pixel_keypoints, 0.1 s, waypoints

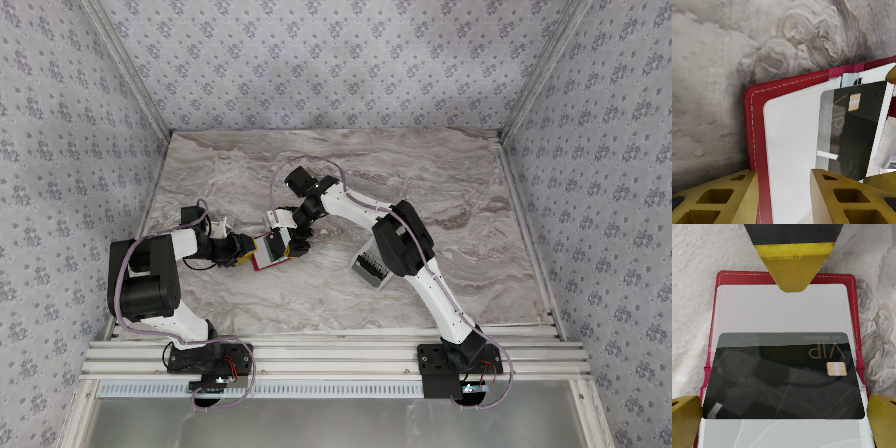R -148 44 1035, -61 58 54, -36 -81 46, 84. L -235 77 1034, 65 11 76, 66 -58 -48, 24. Camera 955, 0 -50 -87

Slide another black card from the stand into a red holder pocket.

R470486503450546501440504498 L379541503420541506413551501
